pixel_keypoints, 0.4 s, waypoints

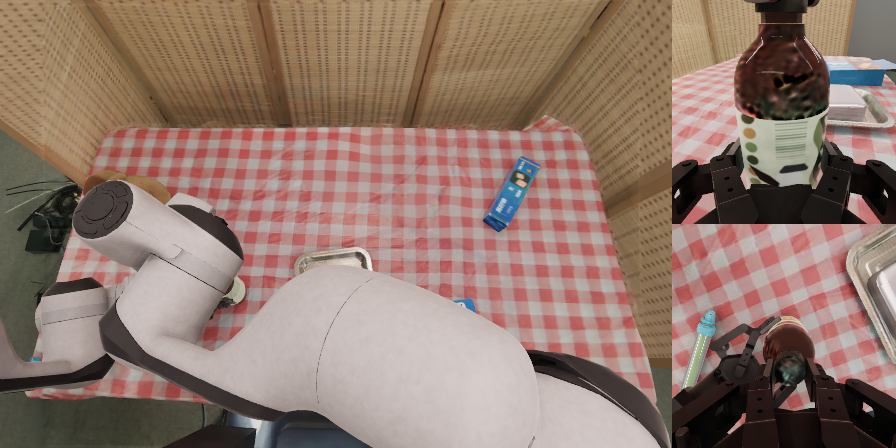R -245 96 691, 0 34 94, 92 37 -14, 26. L -247 139 807, 94 -13 33, 25 90 -35, 61. Camera 884, 0 -36 -93

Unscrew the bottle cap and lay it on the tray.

R348549512368579502377569517 L331609500391607509388581491
